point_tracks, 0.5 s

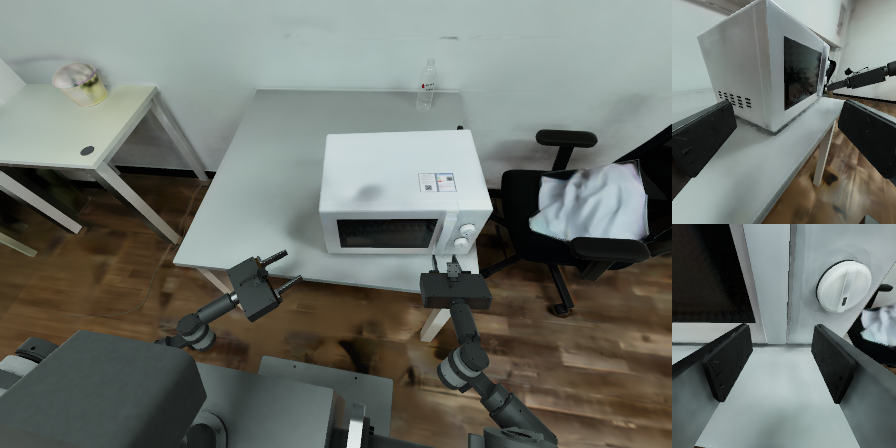R 311 106 871, 9 -56 83, 99 0 -10, 49. L -130 121 857, 85 -48 22, 52 69 -51, 86. Base. Camera 1642, -9 -55 -83
0: (453.8, 291.5, 0.772)
1: (431.7, 260.6, 0.874)
2: (456.2, 260.8, 0.867)
10: (251.5, 288.7, 0.830)
11: (298.6, 281.1, 0.830)
12: (282.1, 252.7, 0.884)
base: (0.000, 0.000, 0.000)

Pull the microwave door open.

0: (449.1, 280.9, 0.802)
1: (428.6, 253.3, 0.907)
2: (451.6, 253.6, 0.900)
10: (251.5, 288.7, 0.830)
11: (298.7, 281.1, 0.830)
12: (282.1, 252.7, 0.884)
